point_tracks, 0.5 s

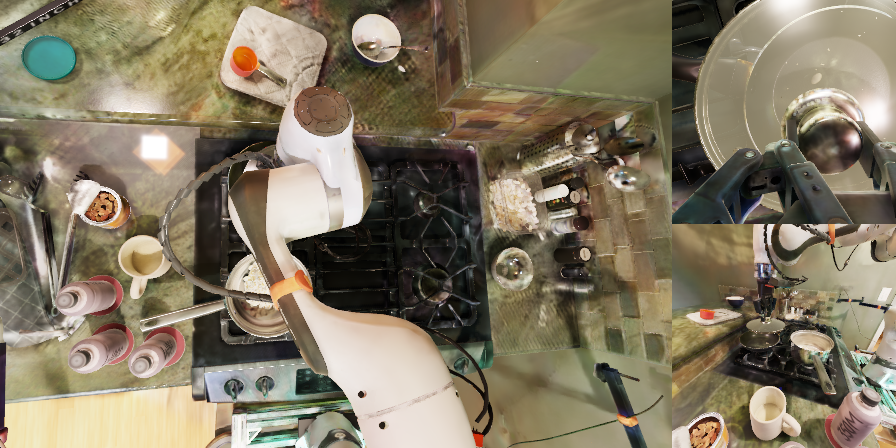R -98 -87 749, -24 15 96, -95 -24 -20, 44. Camera 929, 23 -13 -96
0: (296.5, 164.3, 0.634)
1: (303.9, 186.2, 0.756)
2: (273.9, 178.2, 0.743)

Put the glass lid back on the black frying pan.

0: (281.7, 159.8, 0.655)
1: (282.7, 178.4, 0.773)
2: (271.8, 175.8, 0.769)
